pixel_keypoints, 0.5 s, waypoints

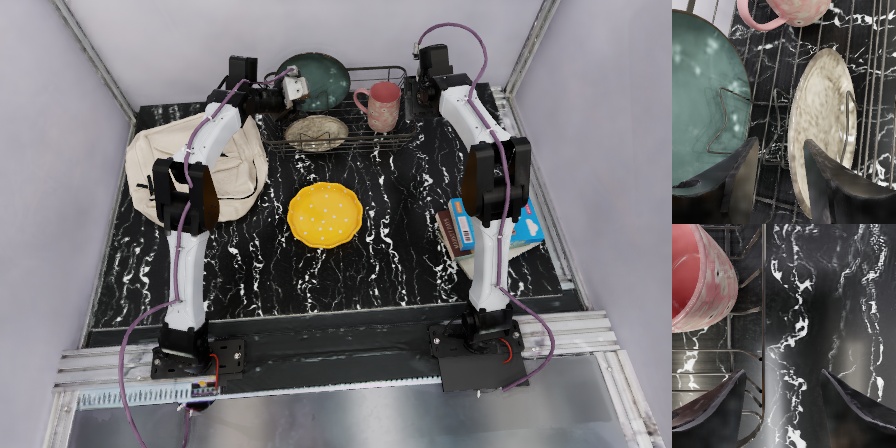R 222 -291 1064, 0 -23 97, 100 -9 -2, 53. L -84 -297 1039, 83 -14 53, 21 98 -7, 33. Camera 932, -2 -48 -88

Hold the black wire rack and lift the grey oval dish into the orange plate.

R592336515566338511595335514 L427327501473342498469316497
